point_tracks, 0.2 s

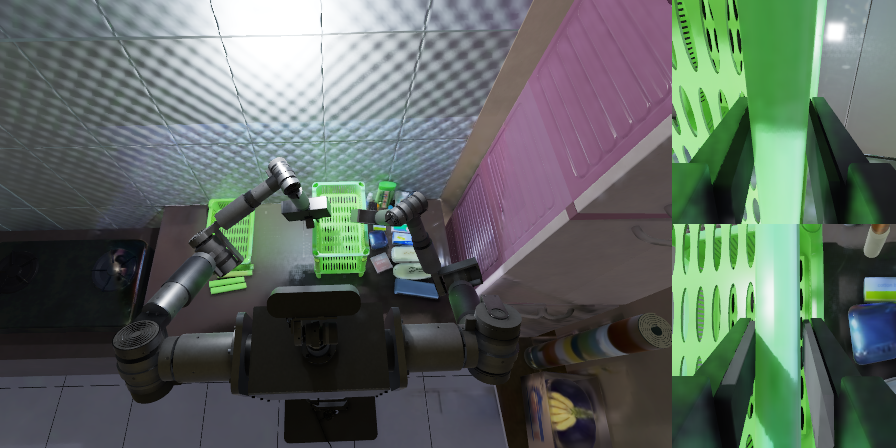R 105 -20 1343, -23 0 97, 97 9 23, 16. L -77 -13 1348, 18 32 93, -98 11 15, 16. Camera 1419, 0 -46 -89
0: (376.3, 218.0, 1.226)
1: (360.4, 218.1, 1.339)
2: (369.9, 219.1, 1.347)
10: (306.5, 208.6, 1.236)
11: (310.0, 220.9, 1.351)
12: (319.7, 219.7, 1.345)

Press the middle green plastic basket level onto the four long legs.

0: (376.1, 218.6, 1.228)
1: (362.5, 218.5, 1.342)
2: (367.7, 219.1, 1.347)
10: (306.6, 208.8, 1.238)
11: (312.2, 220.8, 1.351)
12: (317.6, 220.3, 1.348)
